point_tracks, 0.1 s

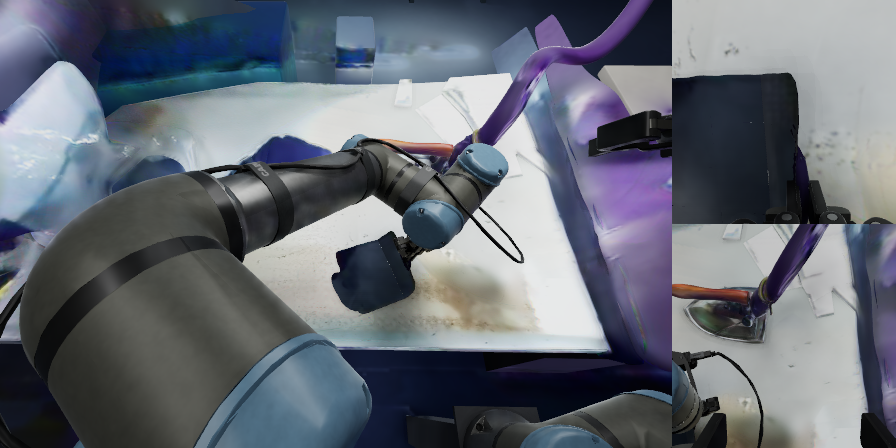R 378 -97 422, 2 1 100, 100 2 -2, 88. L 169 75 756, -20 53 82, 94 -14 32, 9. Camera 746, -1 -49 -87
0: (738.7, 119.0, 0.302)
1: (584.3, 149.0, 0.423)
2: (668.6, 150.1, 0.421)
10: (431.0, 229.3, 0.657)
11: (413.7, 255.1, 0.760)
12: (403.0, 257.2, 0.751)

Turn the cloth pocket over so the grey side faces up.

10: (435.0, 229.7, 0.664)
11: (416.0, 255.6, 0.766)
12: (408.5, 257.1, 0.759)
